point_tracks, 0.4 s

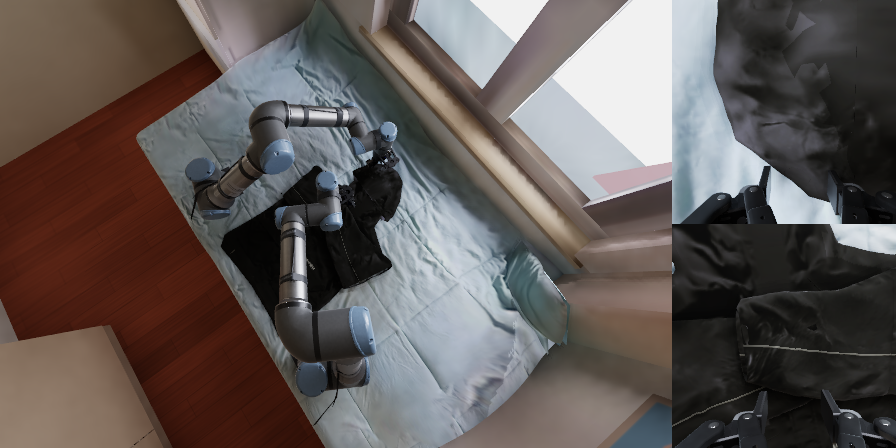R -20 -38 1187, 4 35 94, 38 86 -33, 49. L 208 -307 1368, 0 21 98, -85 52 -11, 50. Camera 1318, 0 -21 -98
0: (330.0, 204.3, 1.074)
1: (328.6, 209.0, 1.198)
2: (334.5, 222.2, 1.175)
10: (380.4, 153.2, 1.251)
11: (370.9, 167.6, 1.364)
12: (382.2, 160.8, 1.372)

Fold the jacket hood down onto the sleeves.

0: (329.8, 204.7, 1.075)
1: (328.6, 209.3, 1.199)
2: (334.5, 222.7, 1.175)
10: (380.4, 153.1, 1.252)
11: (371.1, 167.3, 1.365)
12: (381.8, 160.9, 1.373)
